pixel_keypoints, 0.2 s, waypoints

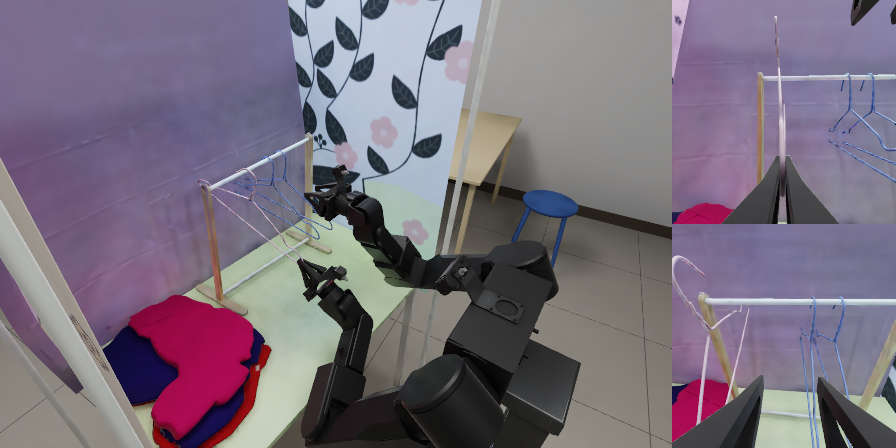R -61 -84 1019, -80 -33 49, 59 -46 66, 42. L -93 105 1028, -69 -72 5, 55 -48 68, 4. Base. Camera 942, 0 -83 -56

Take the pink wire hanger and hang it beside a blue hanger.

R514474500469462497486446503 L498609496470558495466563500 B500500500
